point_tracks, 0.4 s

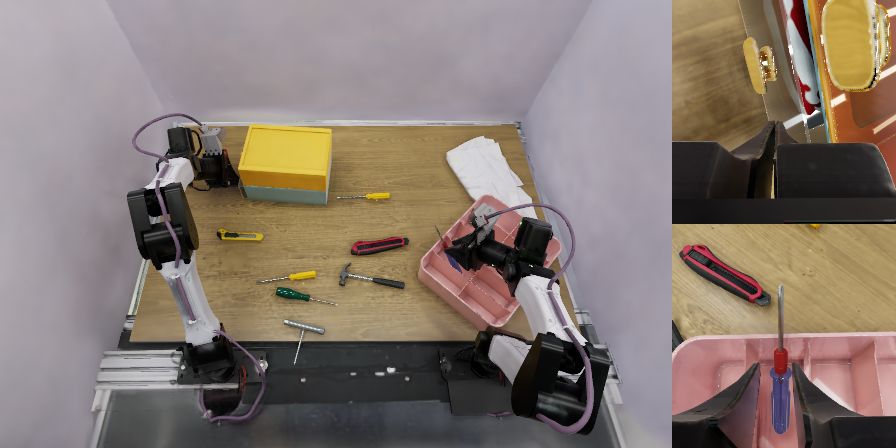R 288 53 960, -66 -35 66, 70 -61 37, 26. L -280 -125 1121, 53 -14 84, 85 3 -53, 0. Camera 961, 0 -50 -87
0: (498.6, 266.0, 0.881)
1: (447.4, 251.4, 0.952)
2: (458.3, 239.5, 0.969)
10: (205.0, 182.8, 1.021)
11: (241.2, 180.5, 1.116)
12: (236.2, 180.7, 1.126)

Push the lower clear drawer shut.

0: (520.1, 274.5, 0.840)
1: (467.6, 255.4, 0.914)
2: (472.3, 250.0, 0.922)
10: (214.6, 181.8, 1.018)
11: (250.9, 178.4, 1.111)
12: (245.9, 178.6, 1.122)
